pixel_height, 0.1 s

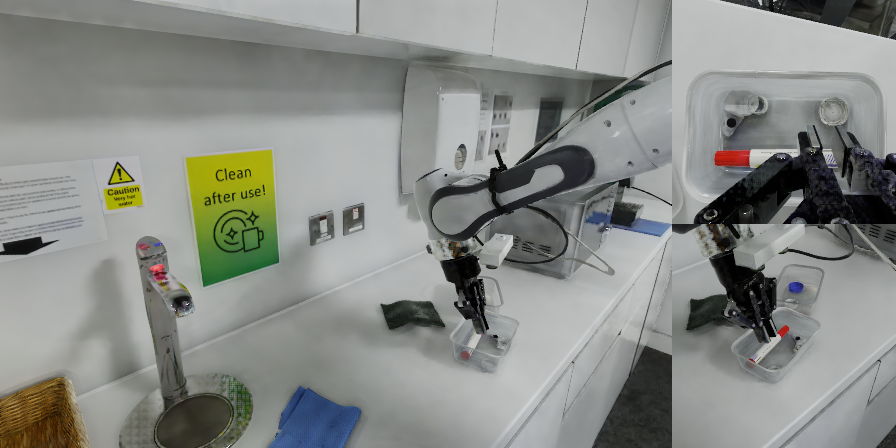R 306 447 688, 34 91 -22, -57 1 -82, 17. Camera 523, 0 30 95, 100 1 0

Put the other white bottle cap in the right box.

R480327077498504499499
